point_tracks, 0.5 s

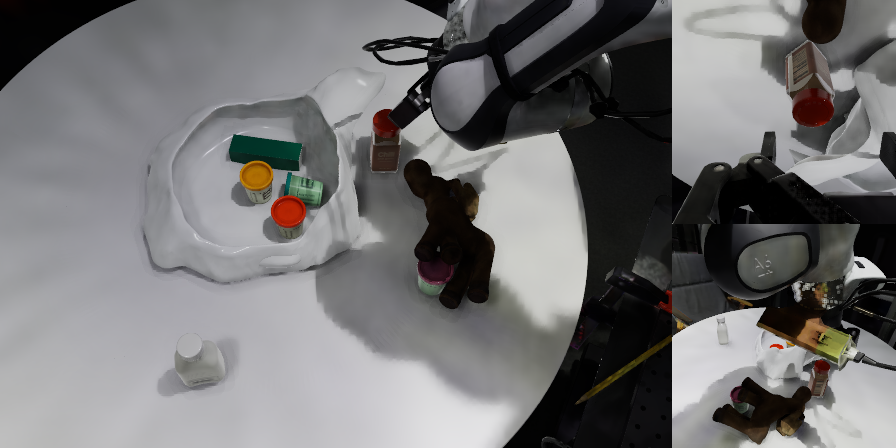R 104 -166 961, -33 21 92, -63 67 -38, 74. Camera 929, 0 -50 -87
0: (454.8, 65.0, 0.851)
1: (432.4, 81.5, 0.980)
2: (391.4, 123.4, 0.943)

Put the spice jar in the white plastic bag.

0: (420.6, 87.2, 0.929)
1: (403.5, 100.5, 1.058)
2: (365.5, 139.9, 1.021)
